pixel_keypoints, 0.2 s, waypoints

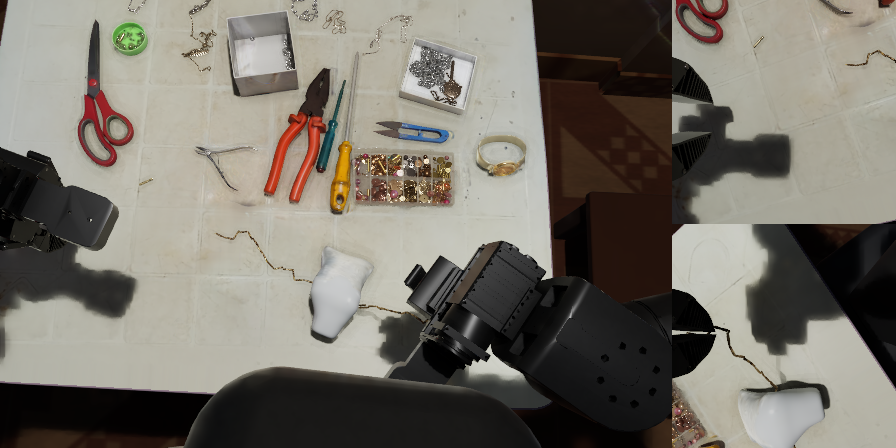R 116 93 733, 0 13 99, -81 -58 8, 1. L -326 0 755, -1 23 97, -36 91 -22, 24. Camera 863, 0 -22 -97

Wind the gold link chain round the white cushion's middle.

R603603470590607476577597475 L179459500218529499237473501
